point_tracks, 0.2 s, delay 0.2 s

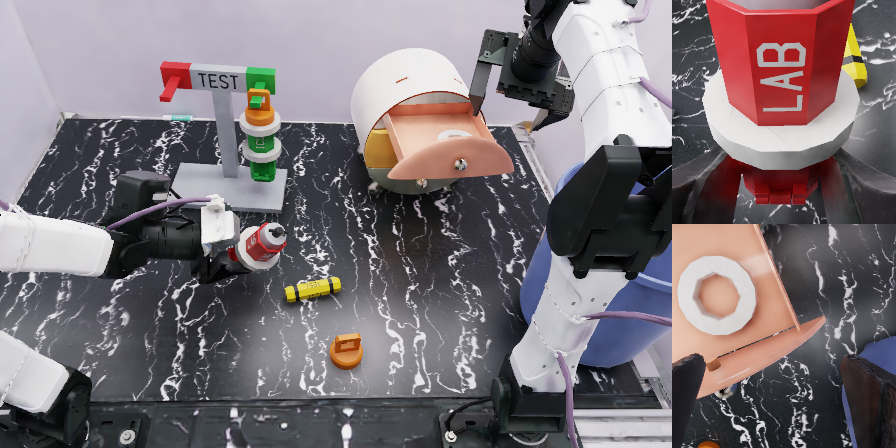R 270 -177 767, 8 15 98, 96 24 -12, 86. L -149 49 802, 88 9 47, 10 92 -38, 46. Camera 708, 6 -69 -72
0: (532.0, 76.5, 0.649)
1: (474.7, 103.8, 0.774)
2: (542.4, 117.9, 0.761)
10: (168.7, 248.7, 0.745)
11: (245.5, 273.2, 0.789)
12: (244.1, 235.2, 0.814)

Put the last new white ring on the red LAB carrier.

0: (500.1, 78.8, 0.690)
1: (449.8, 107.4, 0.813)
2: (514.2, 119.0, 0.801)
10: (168.7, 248.8, 0.745)
11: (245.0, 259.8, 0.798)
12: (244.6, 248.3, 0.805)
